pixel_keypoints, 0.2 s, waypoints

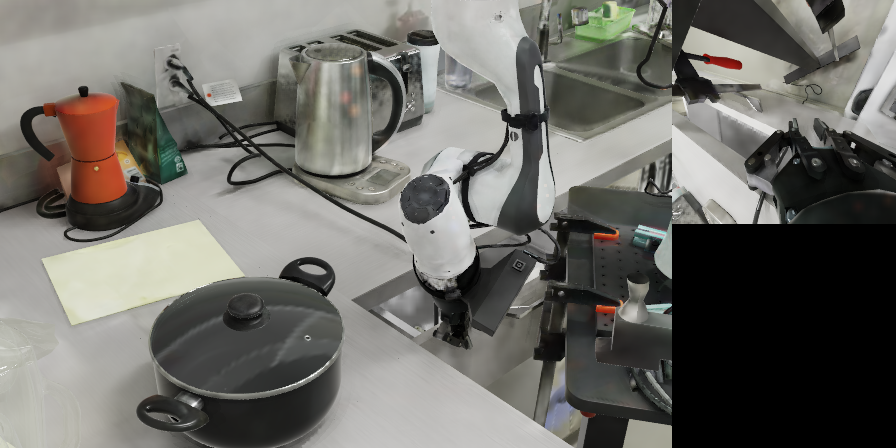R 214 174 1327, 30 62 73, -56 73 -39, 34. Camera 751, 0 -87 -50

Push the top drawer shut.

R609603522625640525609676528
